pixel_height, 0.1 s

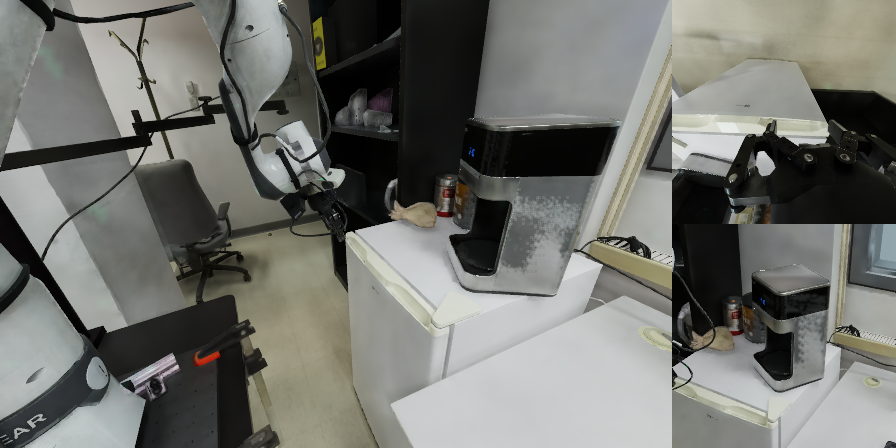R -23 366 713, 28 95 12, -41 0 91, 87. Camera 416, -3 42 91, 100 7 0

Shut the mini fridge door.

done
